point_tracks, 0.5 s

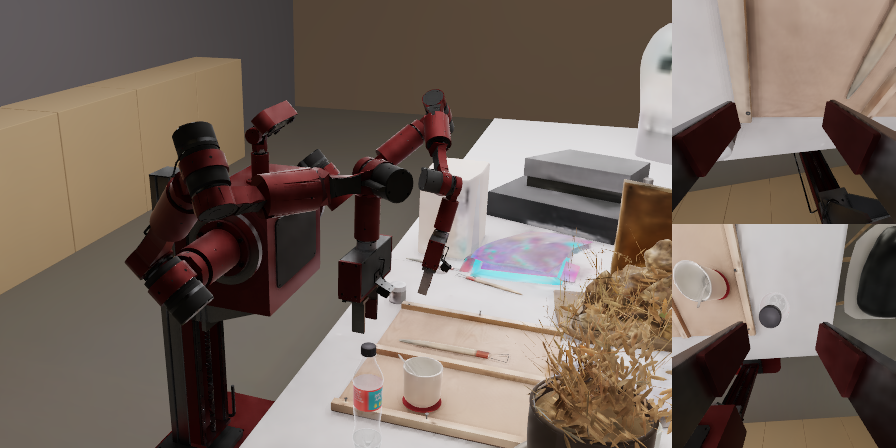R 55 181 1417, -1 94 33, -41 30 -86, 55. L 244 170 2046, -25 94 22, -22 17 -96, 70. Base. Head 1 47. Camera 962, 0 -94 -34
0: (366.2, 260.7, 1.377)
1: (372.1, 311.2, 1.449)
2: (357.3, 327.4, 1.385)
10: (437.1, 245.2, 2.020)
11: (423.0, 290.2, 2.003)
12: (426.4, 282.1, 2.089)
base: (0.000, 0.000, 0.000)
head: (0.015, 0.818)

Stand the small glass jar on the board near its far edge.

0: (366.2, 260.7, 1.377)
1: (372.0, 311.3, 1.449)
2: (357.3, 327.3, 1.385)
10: (423.7, 232.0, 2.098)
11: (407.2, 274.4, 2.098)
12: (409.3, 262.7, 2.183)
base: (0.000, 0.000, 0.001)
head: (0.015, 0.817)
